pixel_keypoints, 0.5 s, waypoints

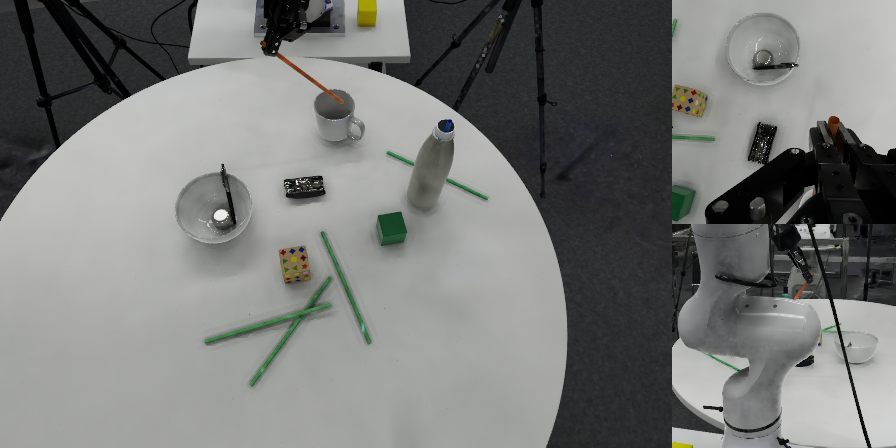R -108 -293 714, -43 61 67, -43 -79 44, 8. Camera 828, -1 -45 -89

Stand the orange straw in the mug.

R475163599450264585444252579
